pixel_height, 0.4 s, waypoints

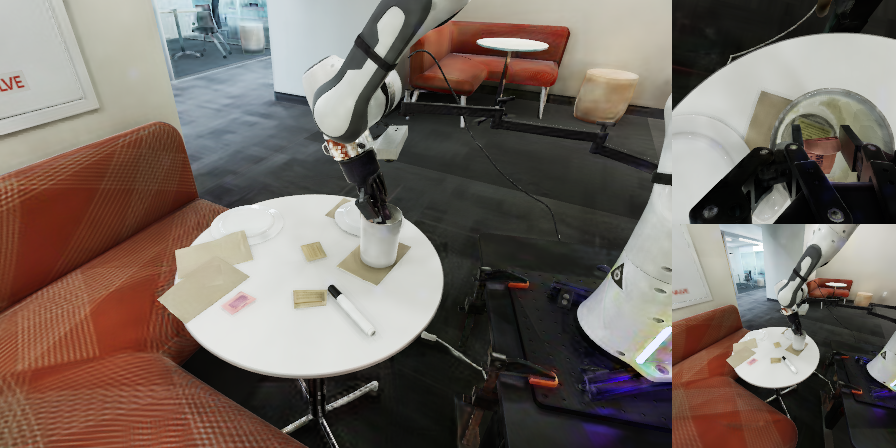R 109 460 686, 42 90 -14, -31 0 -95, 33. Camera 566, 0 57 82, 100 -1 0

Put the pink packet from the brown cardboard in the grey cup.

R384220108500500500467
